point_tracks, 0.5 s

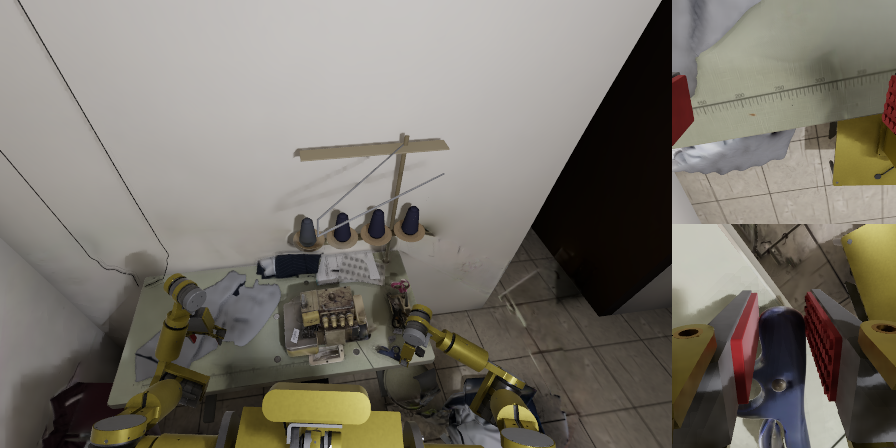R 262 511 1249, 1 70 71, -46 64 -62, 23. L -453 416 1172, -1 71 70, 100 5 -4, 83. Camera 1294, 0 -70 -72
0: (410.2, 345.7, 1.163)
1: (407.4, 354.6, 1.262)
2: (403.6, 364.8, 1.236)
10: (198.4, 324.8, 1.088)
11: (222.3, 342.6, 1.170)
12: (193.6, 340.8, 1.174)

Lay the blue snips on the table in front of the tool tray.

0: (419.9, 331.5, 1.160)
1: (414.1, 342.8, 1.256)
2: (414.4, 350.3, 1.236)
10: (198.4, 324.8, 1.088)
11: (222.3, 342.6, 1.170)
12: (193.6, 340.7, 1.174)
